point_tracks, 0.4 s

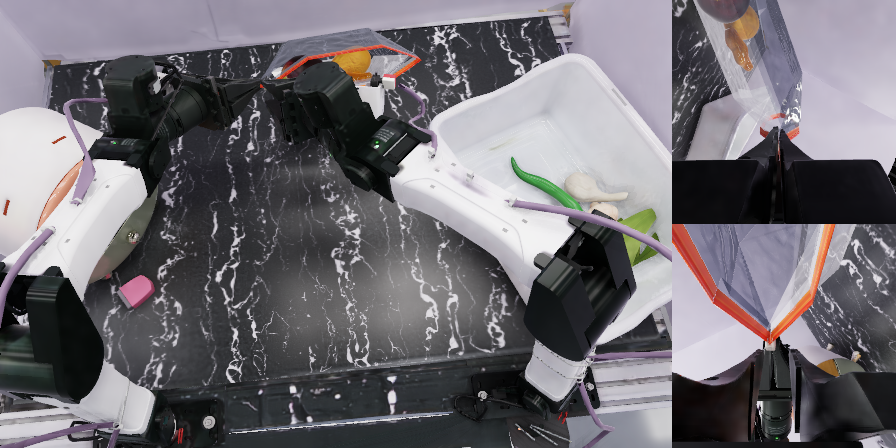R -89 -196 700, -41 -57 71, 9 75 65, 25. L -132 -216 721, 56 -58 59, -9 -75 -65, 2. Camera 825, -1 -35 -94
0: (305.8, 127.0, 0.615)
1: (274.4, 78.9, 0.686)
2: (279.4, 107.0, 0.715)
10: (192.8, 118.7, 0.649)
11: (248.8, 77.2, 0.714)
12: (251.8, 90.5, 0.728)

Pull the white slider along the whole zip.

0: (305.4, 120.5, 0.622)
1: (273.2, 73.4, 0.692)
2: (278.0, 101.2, 0.721)
10: (192.8, 118.7, 0.650)
11: (248.8, 77.7, 0.714)
12: (251.6, 90.0, 0.727)
